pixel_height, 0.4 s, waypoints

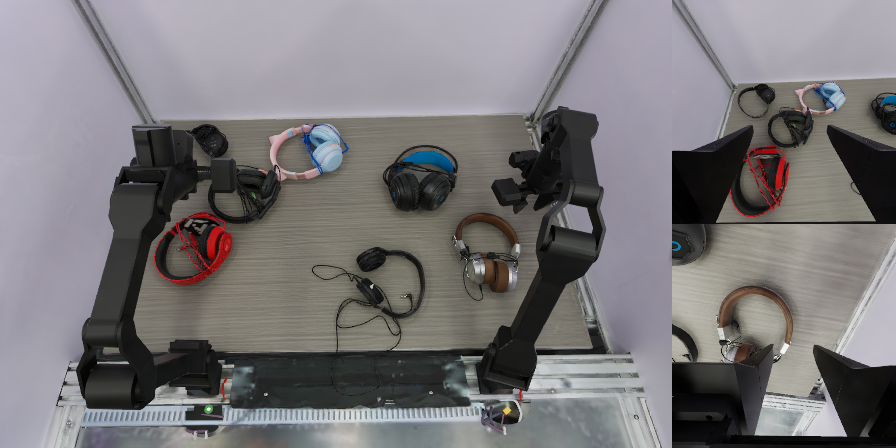R 424 829 525, 0 99 -11, 99 2 16, 45. L -287 662 525, 3 63 78, 100 1 -4, 86. Camera 960, -2 86 51, 100 2 0

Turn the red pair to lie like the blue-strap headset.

R528207140499500500499 L198166298500500500500
